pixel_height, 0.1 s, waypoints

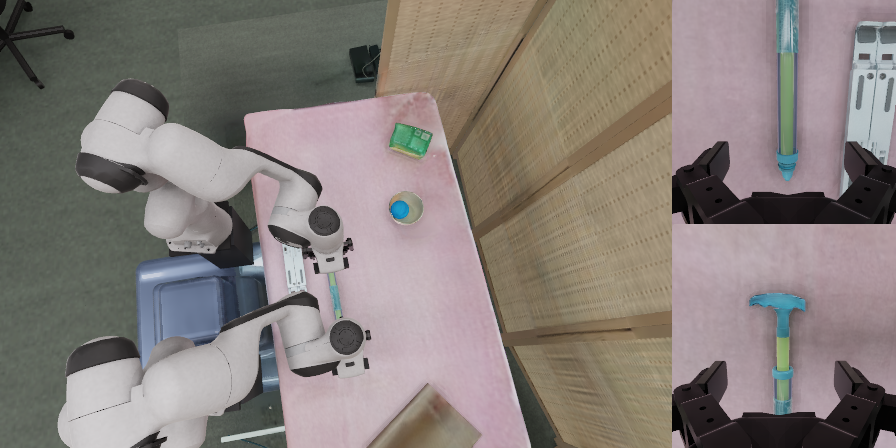R 15 1205 23, 0 100 0, -98 0 -18, 78. L -31 1205 269, 0 100 0, -98 0 -18, 84. Camera 1359, -1 96 29, 100 1 0

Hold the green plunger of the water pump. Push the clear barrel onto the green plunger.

R344340172500501500507 L328252174499500500501
